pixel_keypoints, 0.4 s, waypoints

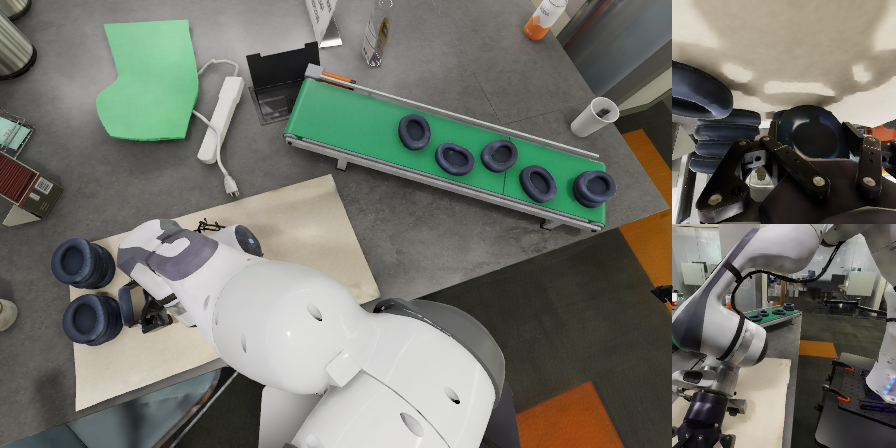R -432 173 726, -82 42 39, 33 90 -27, 77. Camera 818, 9 -32 -94

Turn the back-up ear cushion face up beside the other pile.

R333595498295605491300644506
